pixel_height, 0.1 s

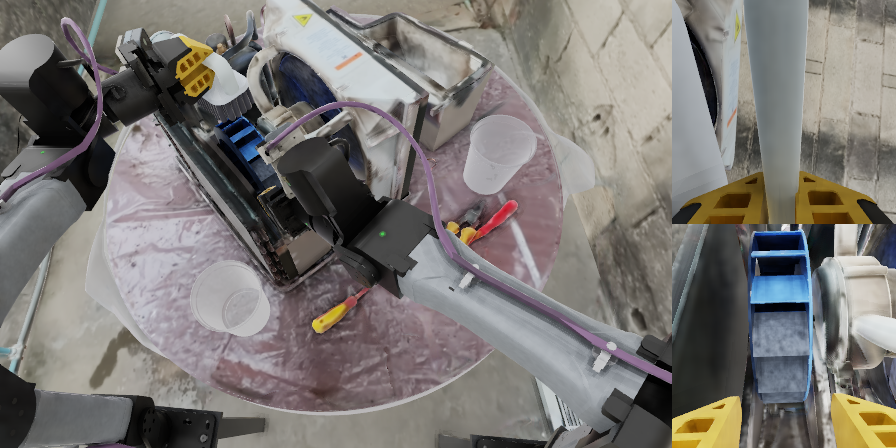R -95 496 305, -52 54 66, 79 0 62, 43. L -188 369 422, 81 0 59, -11 -98 15, 8. Camera 736, -4 90 43, 100 5 0

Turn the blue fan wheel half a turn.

R287184240500500500499 L209066356500500500492
